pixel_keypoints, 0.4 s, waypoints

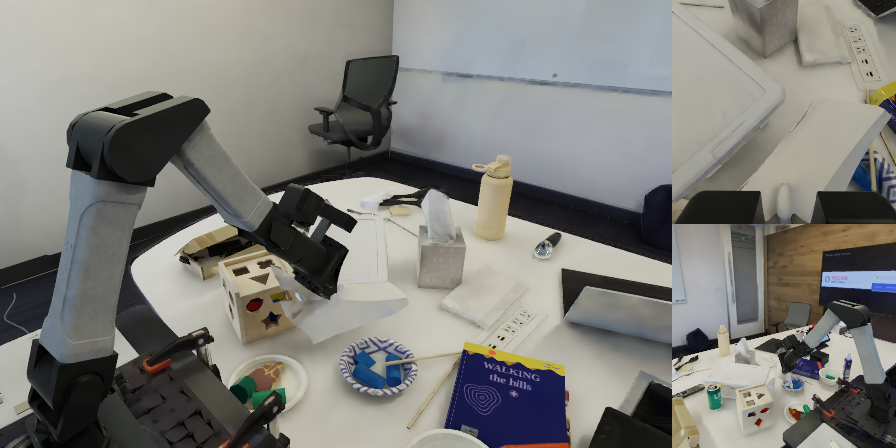R -12 140 841, 56 43 71, 63 34 -70, 7. Camera 656, -2 -90 -45

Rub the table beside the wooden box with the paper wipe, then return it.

R458591516492610518499617526
